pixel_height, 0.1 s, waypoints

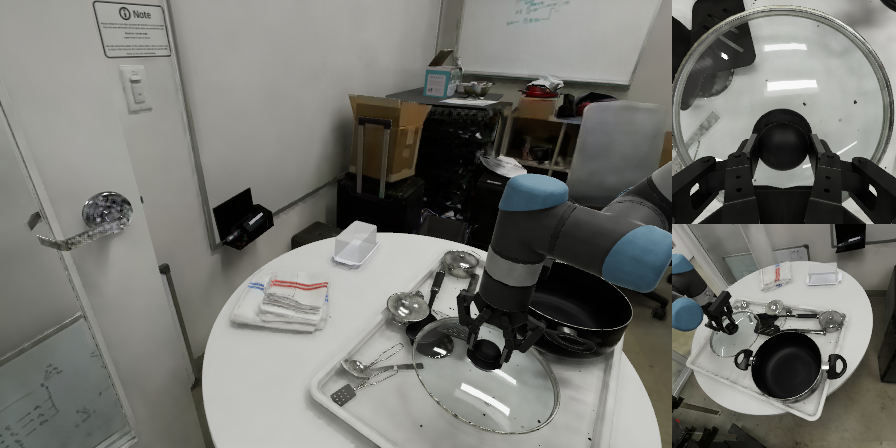R 273 475 453, 0 100 -1, 79 -1 -61, 42. Camera 604, 1 47 88, 100 -2 0

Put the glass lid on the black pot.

R489336154500499500460
